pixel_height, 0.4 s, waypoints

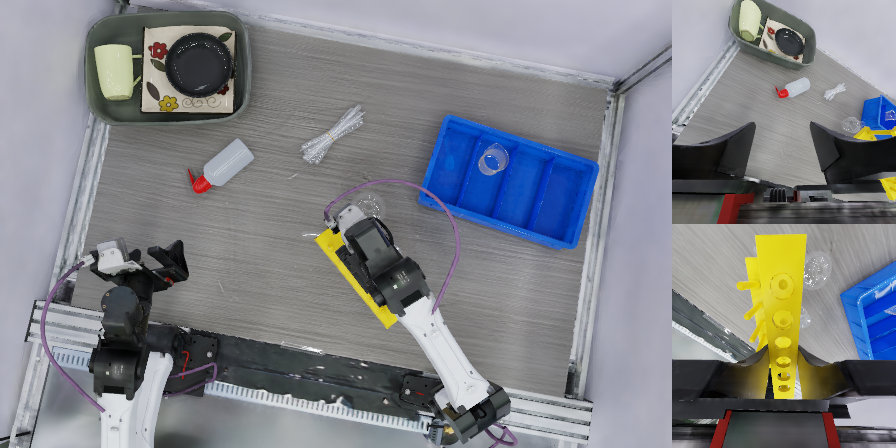R 81 1317 82, -18 94 29, 78 -4 62, 39. L -332 1290 109, -1 43 90, 93 -33 17, 86. Camera 1526, 1 99 12, 100 -1 0

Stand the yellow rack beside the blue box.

R457275219499477502461 L155249236500500500500
